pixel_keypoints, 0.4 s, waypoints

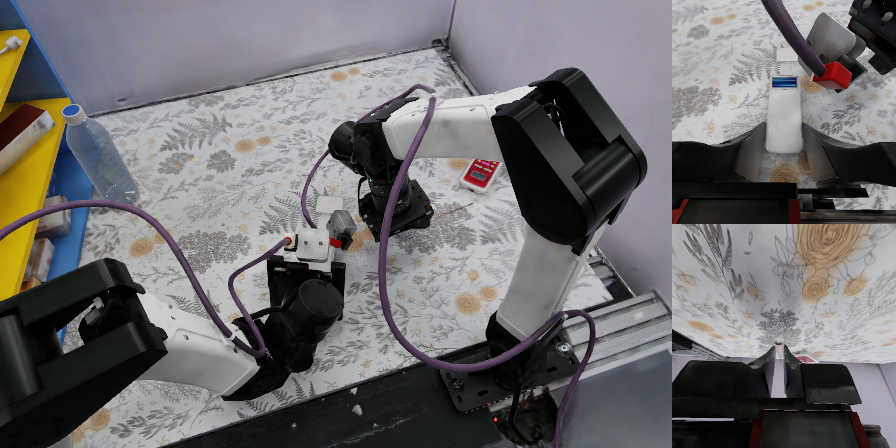R 139 -4 803, 22 49 84, -39 -75 54, 12. L -38 87 767, 11 -56 82, 99 9 -7, 54. Camera 702, 0 -57 -82

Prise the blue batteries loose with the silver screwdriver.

R564376410543466417540451411 L464663500496582501459577499
